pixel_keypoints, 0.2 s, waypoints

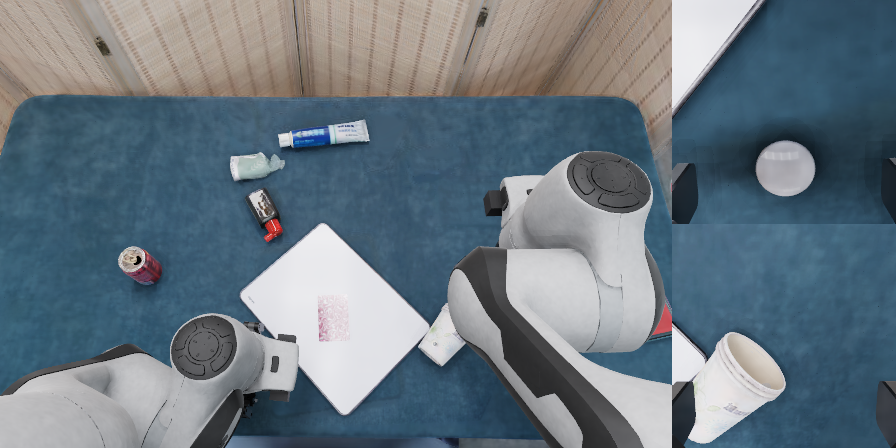R 244 87 709, 2 38 92, 100 -3 -1, 85. L -139 253 808, 1 37 93, -9 92 -37, 85. Camera 868, -1 -38 -93

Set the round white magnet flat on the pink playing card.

R702562480634600481706596485 L406708505415766504424673504
